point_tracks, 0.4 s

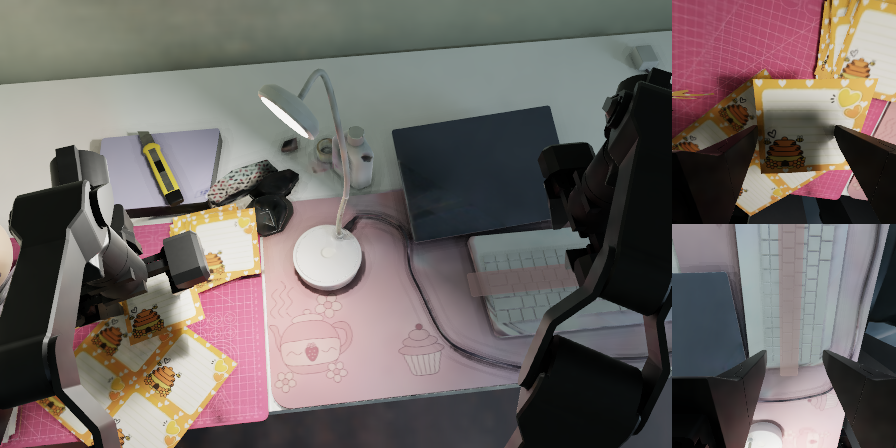R 286 25 729, 1 48 88, 11 87 -47, 52. L -241 96 745, 4 41 91, 94 -33 11, 68. Camera 773, 0 -48 -88
0: (603.1, 193.6, 0.624)
1: (556.9, 218.6, 0.746)
2: (573.7, 270.0, 0.712)
10: (109.9, 266.7, 0.636)
11: (180.1, 287.6, 0.750)
12: (112.8, 311.5, 0.740)

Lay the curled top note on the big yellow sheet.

0: (603.2, 193.6, 0.624)
1: (556.9, 218.5, 0.746)
2: (573.9, 270.2, 0.712)
10: (81.2, 324.4, 0.626)
11: (150.0, 342.9, 0.739)
12: (86.0, 368.6, 0.724)
